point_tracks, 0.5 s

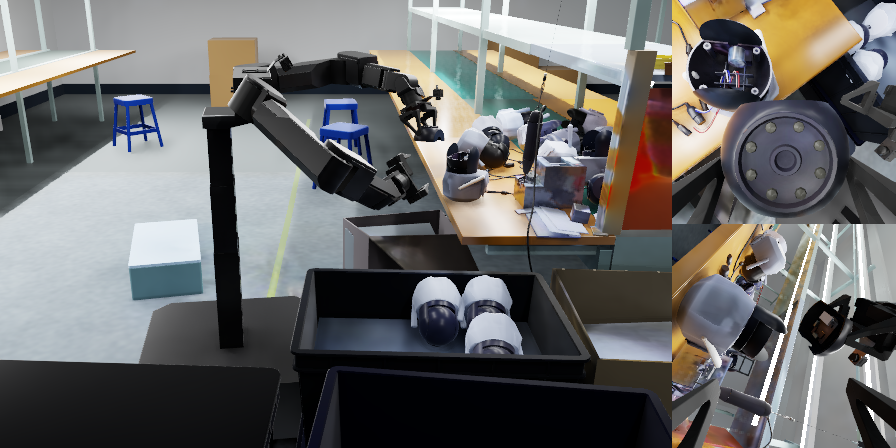R 244 -159 1985, 57 -40 72, -54 -84 -4, 99. L 286 -295 2089, 35 93 -12, -60 13 -79, 91. Base. Camera 658, 0 -94 -34
0: (396.4, 185.8, 1.899)
1: (426.9, 188.1, 1.987)
2: (405.8, 155.1, 1.983)
10: (411.9, 97.6, 2.103)
11: (416.8, 132.0, 2.046)
12: (434.0, 131.3, 2.133)
base: (0.000, 0.000, 0.000)

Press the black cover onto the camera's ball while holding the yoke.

0: (410.2, 194.2, 1.867)
1: (433.7, 200.1, 1.972)
2: (437.7, 163.5, 1.914)
10: (438.5, 95.0, 2.084)
11: (448.0, 129.1, 2.031)
12: (465.5, 125.0, 2.099)
base: (0.000, 0.000, -0.001)
